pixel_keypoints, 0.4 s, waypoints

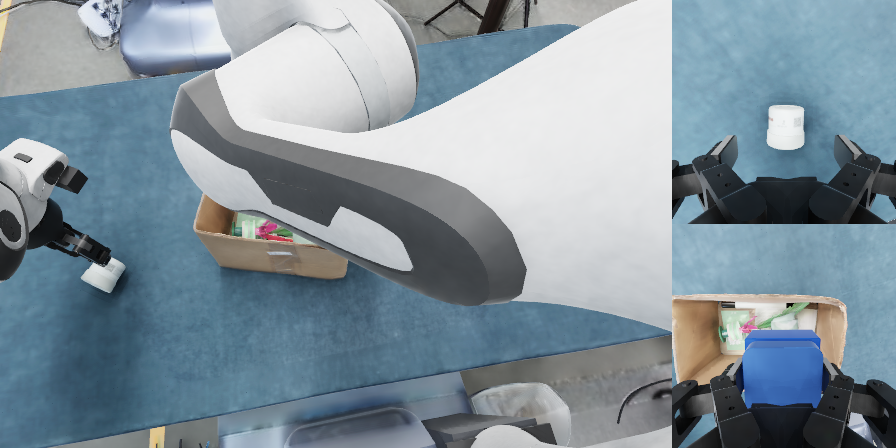R -52 -72 577, -1 39 92, 99 12 -4, 61. L -400 40 669, -2 37 93, 93 34 -12, 85. Camera 758, 1 -39 -92

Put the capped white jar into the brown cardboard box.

R458391633452453607478459610 L221520595290576577236539580
